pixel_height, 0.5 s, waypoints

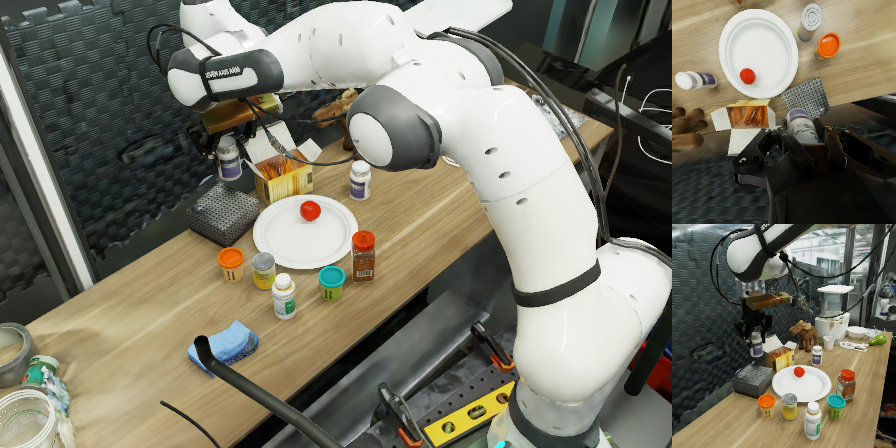R -212 825 1011, 1 100 2, -87 2 -50, 46. Camera 995, 0 71 71, 100 0 0

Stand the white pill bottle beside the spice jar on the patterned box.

R219171125496502502459
